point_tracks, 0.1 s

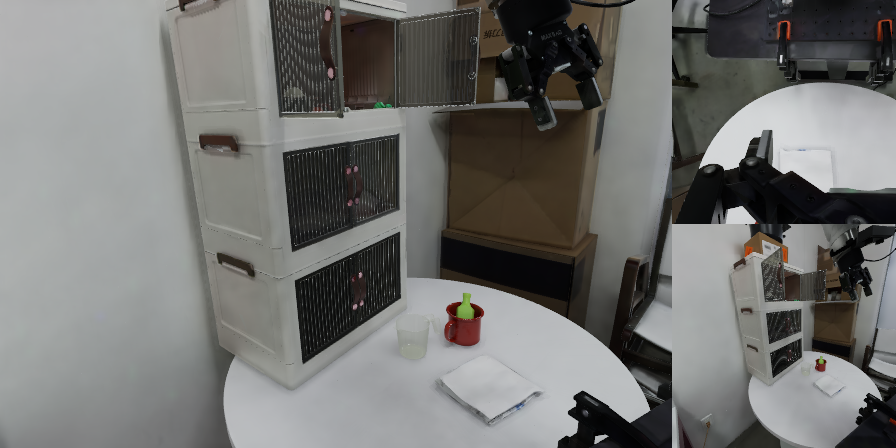R 292 -130 494, 40 91 8, -83 40 -38, 87. Camera 596, -6 -96 -29
0: (537.2, 26.6, 0.485)
1: (597.2, 106.6, 0.515)
2: (544.7, 132.2, 0.474)

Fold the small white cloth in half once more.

0: (534.8, 58.2, 0.510)
1: (580.2, 138.9, 0.535)
2: (547.3, 155.0, 0.508)
